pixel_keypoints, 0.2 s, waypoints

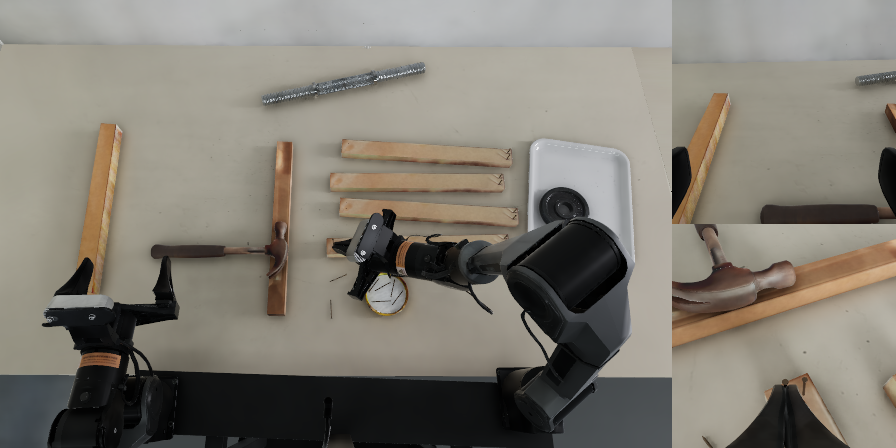R 9 43 840, -75 -9 65, 39 -86 33, 0. L -304 63 680, -5 -81 58, 100 -2 6, 106. Camera 851, 0 -34 -94

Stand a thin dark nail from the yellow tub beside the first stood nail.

R561551505504543505506532503 L273683500336563500248566500
